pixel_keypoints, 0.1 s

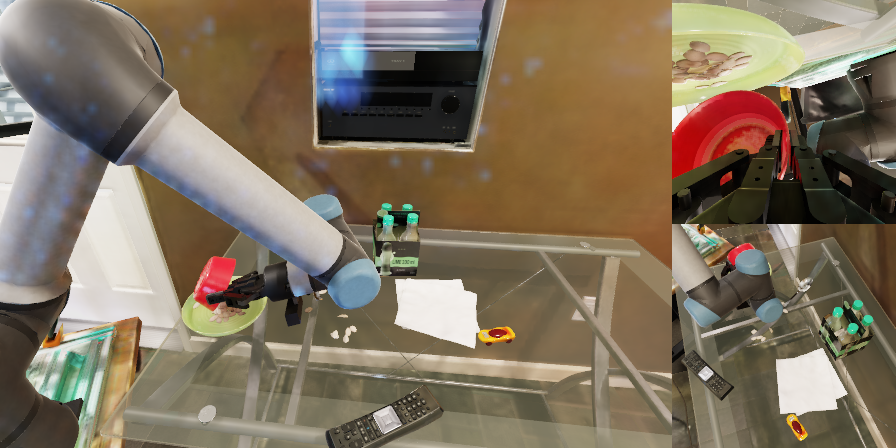R -240 146 659, -97 23 2, 5 26 -97, 7. Camera 549, -1 -86 -50

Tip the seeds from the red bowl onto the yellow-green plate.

R438569474387599489384606499
